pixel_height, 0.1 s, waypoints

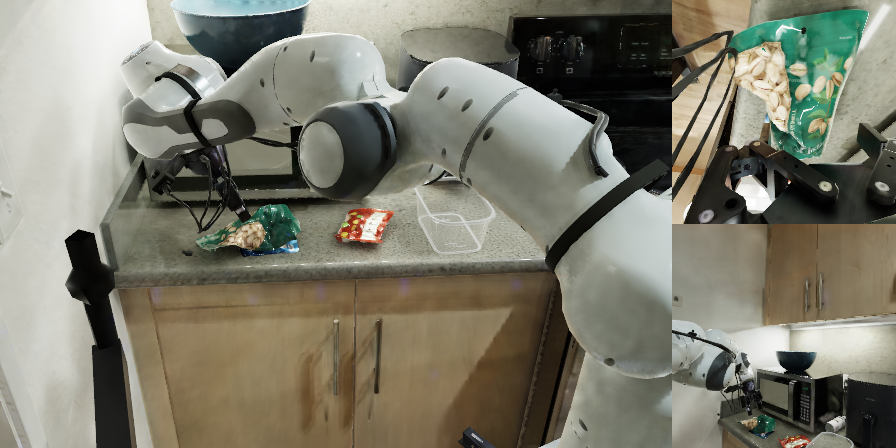R -183 568 1012, 38 91 15, -36 0 93, 88. Camera 651, 0 51 86, 100 0 0

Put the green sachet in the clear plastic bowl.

R250219060500501500500
